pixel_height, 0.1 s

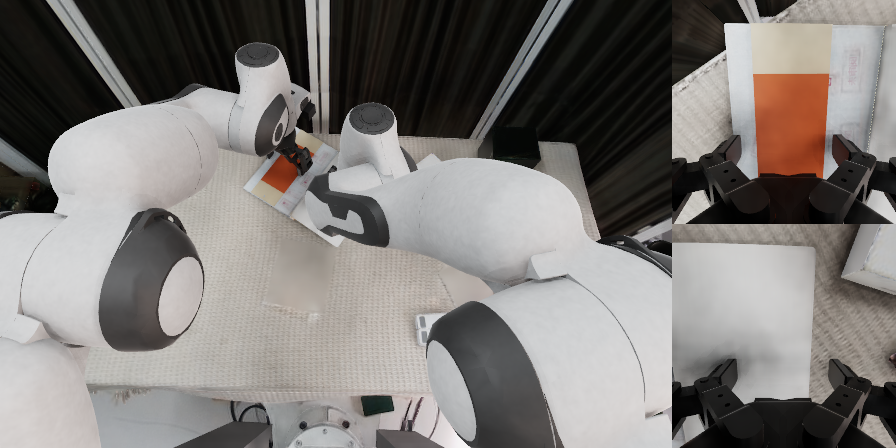R 60 829 374, -2 100 1, 84 2 -55, 85. L -98 826 478, 5 100 -3, 84 -6 -54, 85. Camera 845, 2 93 37, 100 -3 0

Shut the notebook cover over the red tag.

R352204015500500500500 L284162020498500497500
